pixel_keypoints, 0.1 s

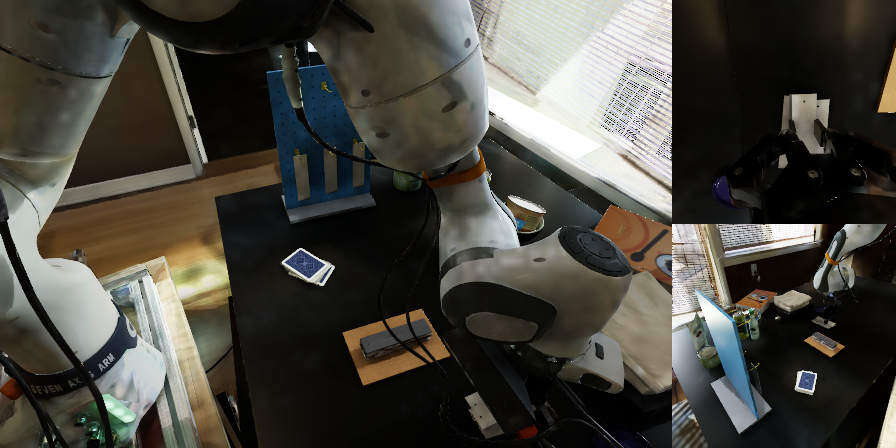R 260 287 581, 2 77 64, -35 -60 72, 31. Camera 626, -2 -76 -65

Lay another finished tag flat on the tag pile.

R687712501668778522659760483
